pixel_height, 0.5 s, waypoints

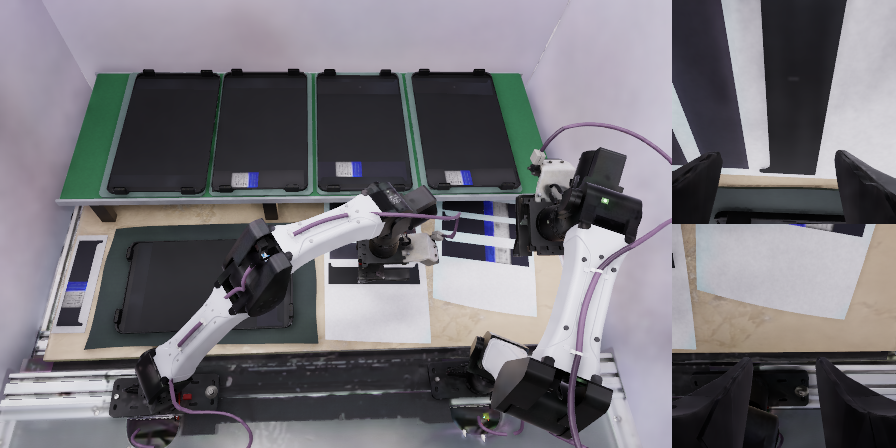R 368 739 381, -1 90 43, 100 0 4, 41. L 89 917 429, 6 100 6, 2 6 -100, 73. Camera 963, 3 87 50, 100 -3 0

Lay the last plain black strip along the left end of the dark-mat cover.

R529248224500500500499 L361274009493501508499
